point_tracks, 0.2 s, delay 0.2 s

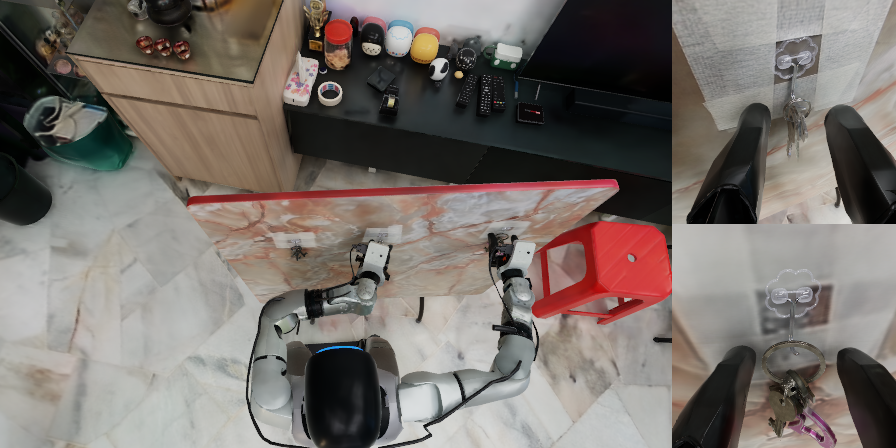R 424 40 1023, 6 -73 68, 100 8 -1, 43. L 113 55 1022, 28 -61 74, 95 30 -11, 28. Camera 1440, 0 -35 -94
0: (513.9, 278.4, 0.941)
1: (490.3, 238.7, 1.023)
2: (515.0, 240.6, 1.022)
10: (370.1, 279.3, 0.933)
11: (389.4, 248.4, 1.019)
12: (371.1, 242.7, 1.025)

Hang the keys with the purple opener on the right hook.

0: (517.1, 290.8, 0.932)
1: (491.8, 250.0, 1.013)
2: (517.8, 250.2, 1.010)
10: (370.2, 296.7, 0.921)
11: (391.0, 262.7, 1.002)
12: (372.8, 256.5, 1.008)
